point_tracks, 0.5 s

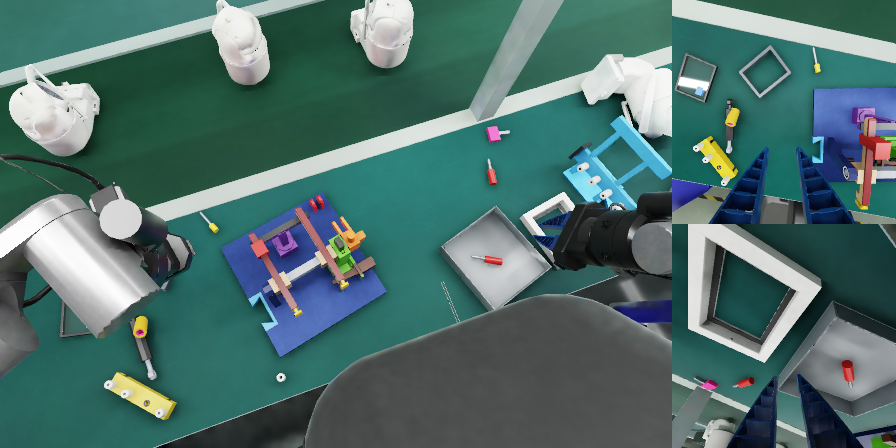R 383 14 853, -24 -4 97, -49 87 -8, 19. L -254 72 680, -13 12 98, 85 -50 17, 28. Camera 878, 0 -33 -94
0: (591.5, 236.1, 0.736)
1: (546.0, 222.5, 0.854)
2: (536.4, 240.8, 0.851)
10: (142.7, 271.3, 0.562)
11: (180.0, 264.2, 0.684)
12: (150.7, 280.7, 0.675)

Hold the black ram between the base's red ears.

0: (579.3, 247.4, 0.744)
1: (521.1, 245.7, 0.855)
2: (518.3, 265.1, 0.843)
10: (142.7, 271.3, 0.561)
11: (179.8, 264.2, 0.684)
12: (150.8, 280.6, 0.675)
